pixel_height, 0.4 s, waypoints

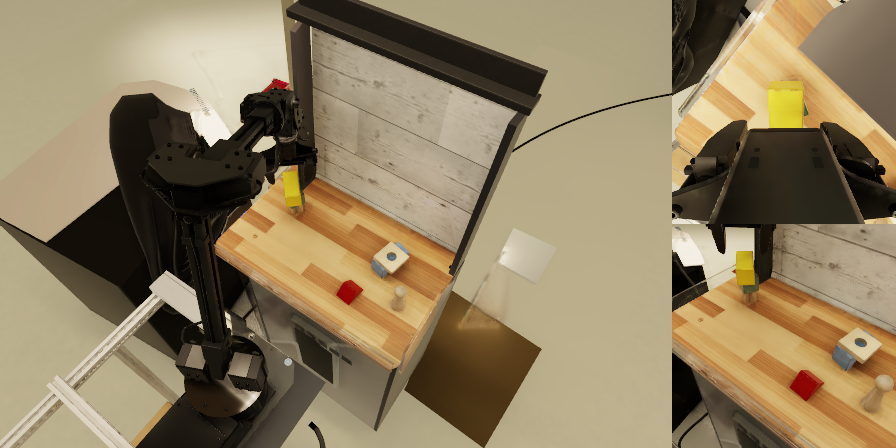R -85 607 529, -2 100 -1, 99 2 13, 51. Camera 717, -1 82 57, 100 1 0

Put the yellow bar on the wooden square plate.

R290185080499496499501
